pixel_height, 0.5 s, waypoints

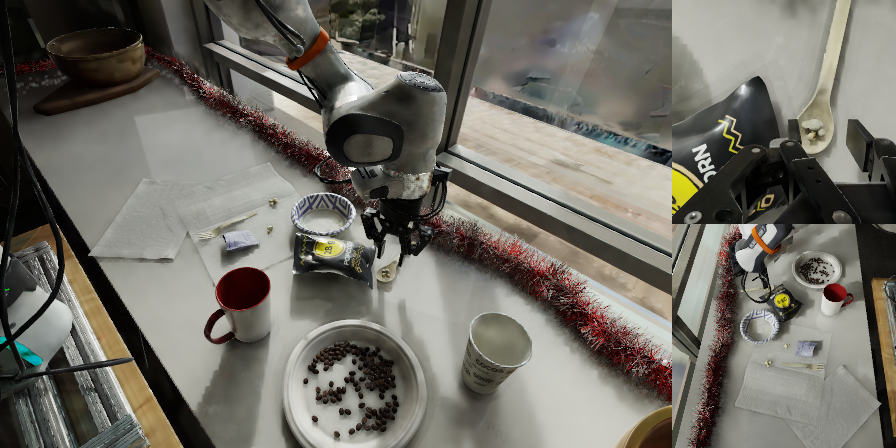R 116 545 505, -2 100 -3, 88 0 -47, 40. Camera 593, 1 67 74, 100 -1 0

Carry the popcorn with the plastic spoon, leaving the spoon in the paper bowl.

R406246026497519502499
